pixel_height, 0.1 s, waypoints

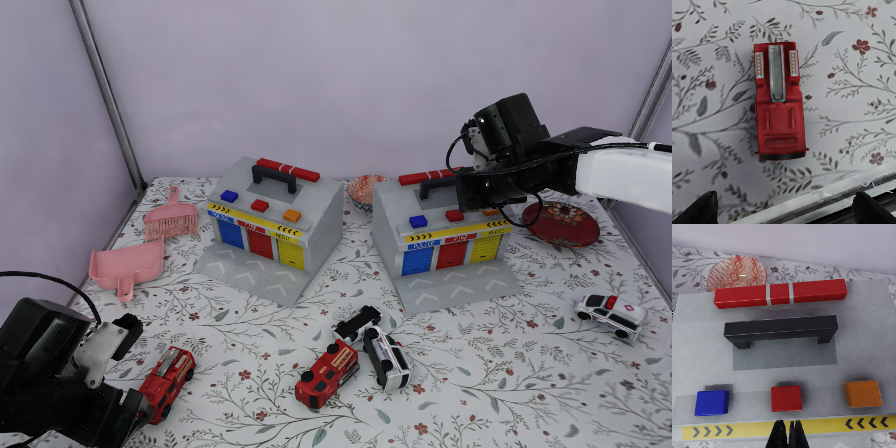R 220 457 624, -14 70 70, 98 1 19, 0. L -294 568 310, 20 87 45, 92 -1 -40, 80. Camera 657, -1 64 77, 100 1 0

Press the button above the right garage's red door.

R458201171492495496500 L138394075506494497499
